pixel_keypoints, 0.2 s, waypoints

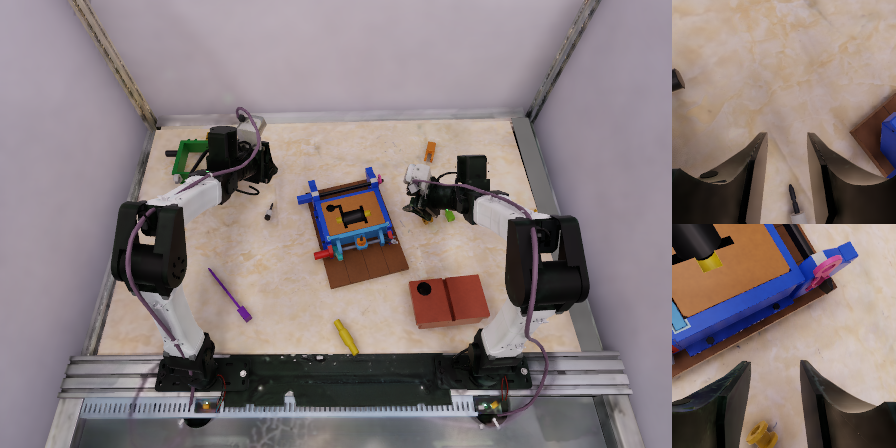R 178 -59 1016, -78 -10 62, 28 -94 20, 36. L -174 -149 1064, 42 -40 82, 91 24 -34, 30. Camera 945, -3 -49 -87

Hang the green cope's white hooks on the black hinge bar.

R617470500568482499574447501 L396426485429411496409406493
